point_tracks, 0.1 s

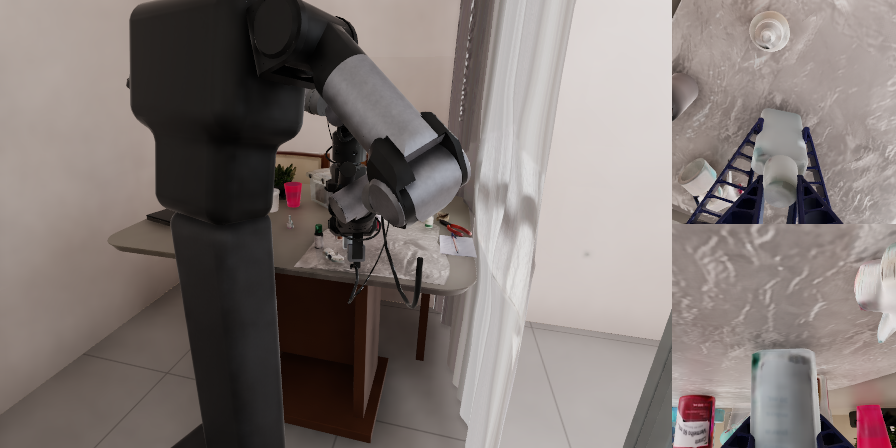R 35 31 1072, -5 39 92, -100 2 -6, 30. L 36 -17 1052, -1 92 38, 96 -11 27, 19. Camera 442, 0 -94 -35
0: (352.3, 217.8, 0.962)
1: (357.6, 235.0, 1.074)
2: (339.6, 235.3, 1.071)
10: (350.0, 174.9, 1.006)
11: (356.0, 217.1, 1.057)
12: (342.3, 218.5, 1.047)

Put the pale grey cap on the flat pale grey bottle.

0: (352.3, 217.7, 0.962)
1: (352.2, 235.0, 1.073)
2: (345.0, 235.2, 1.072)
10: (350.0, 175.0, 1.006)
11: (352.7, 217.5, 1.054)
12: (345.7, 218.2, 1.050)
